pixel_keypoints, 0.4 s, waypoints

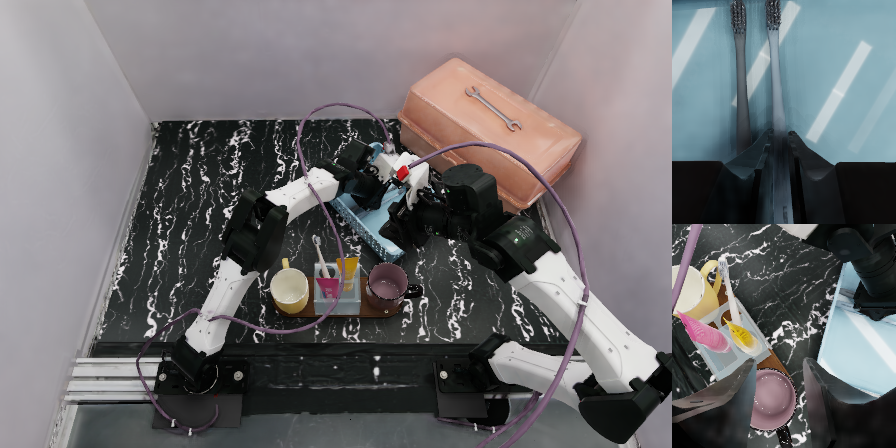R 99 -2 767, -72 -17 67, 57 -70 44, 35. L 110 -57 1102, 63 13 76, 50 68 -53, 10. Camera 943, 0 -51 -86

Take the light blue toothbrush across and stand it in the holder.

R610516500544516498561482502 L514458506542475508537467504
